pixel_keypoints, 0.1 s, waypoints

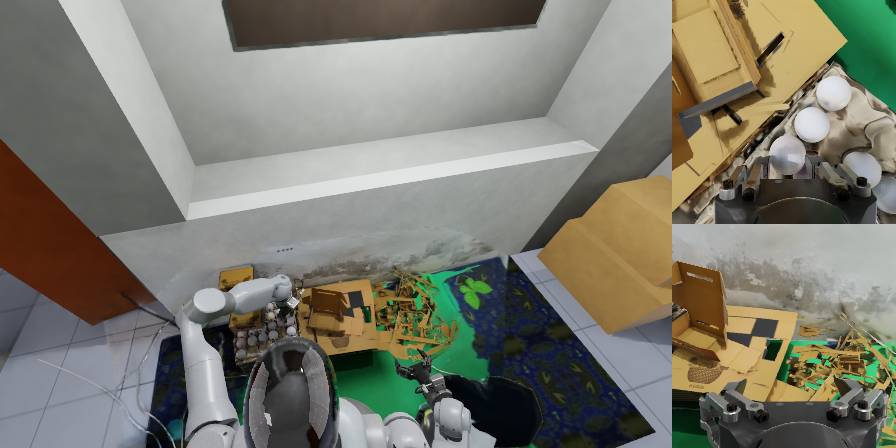R 274 506 1095, -22 -20 96, 95 -24 17, 97. L -227 460 1350, 1 68 73, -54 62 -57, 38. Camera 1543, 0 -68 -74

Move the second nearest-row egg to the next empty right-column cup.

L450627508451649511456638504
